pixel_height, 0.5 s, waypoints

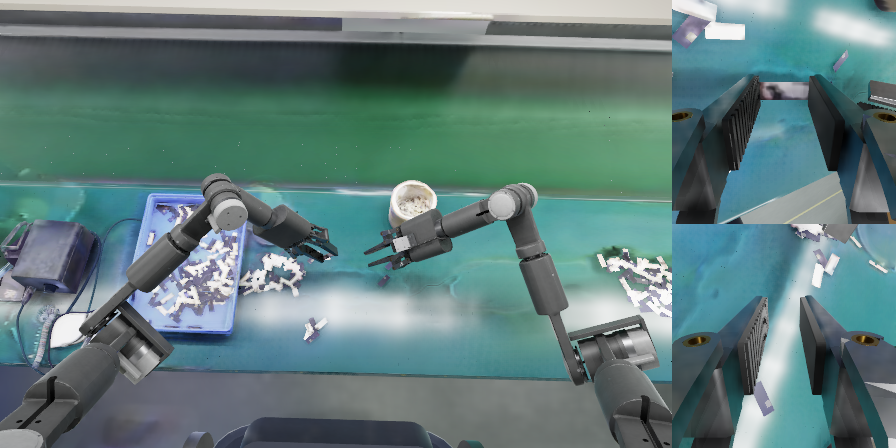R 92 1101 478, -65 76 2, -32 -29 90, 20. L -15 1109 490, 58 81 -2, 80 -57 17, 31. Camera 1193, 1 89 45, 100 -1 0

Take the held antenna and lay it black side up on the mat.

R366259106486512535501 L326256097504506470469
